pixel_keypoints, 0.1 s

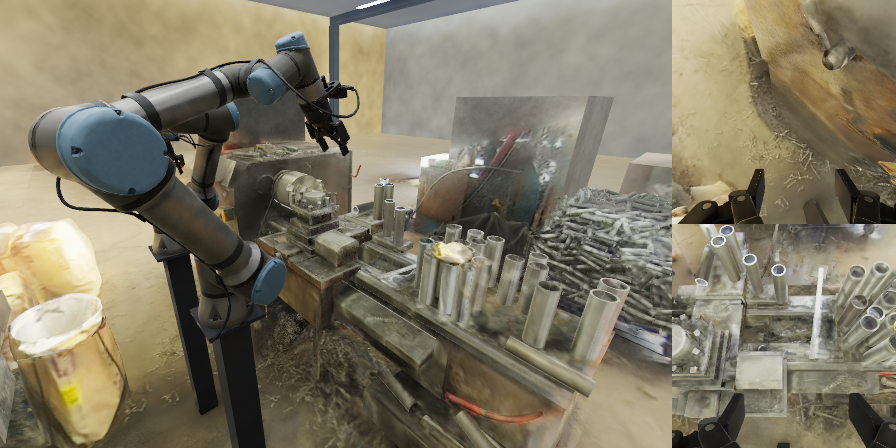R 0 -214 932, 37 69 63, 65 29 -70, 88. L -806 -258 1554, 1 72 69, 100 2 -4, 64. Camera 1496, 0 -93 -37

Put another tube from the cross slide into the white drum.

L338382490358413491343412498
